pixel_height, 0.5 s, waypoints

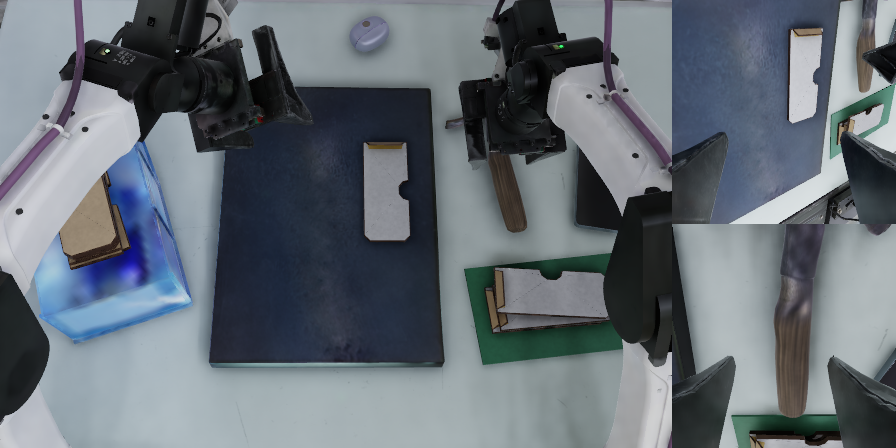R 223 819 447, -2 96 29, 99 -1 10, 70. L -75 703 426, 51 75 41, 82 -57 1, 84. Camera 880, 0 92 39, 100 0 0

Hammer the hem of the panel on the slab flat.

R506156059503497500501 L273124177500500500499
